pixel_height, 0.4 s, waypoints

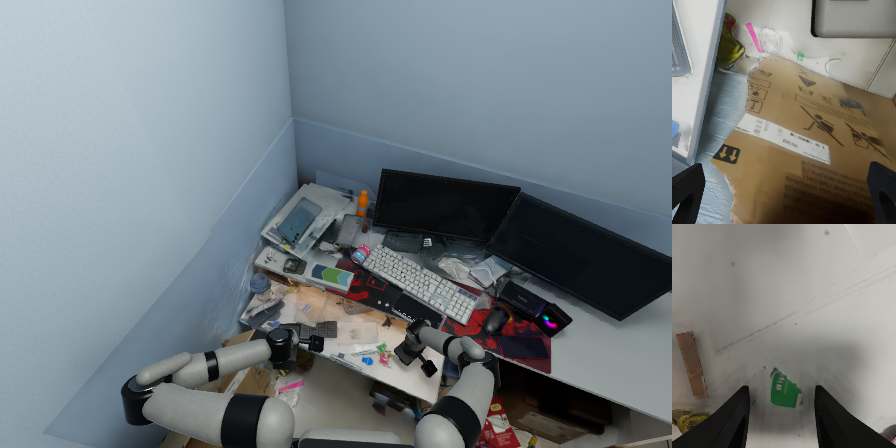R 300 1247 426, 1 100 0, -79 1 -61, 35. L -114 1058 371, -1 100 1, -4 1 -100, 89. Camera 1259, 2 76 65, 100 -3 0

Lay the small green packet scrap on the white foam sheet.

R405357010500500501496 L288352202500500500501
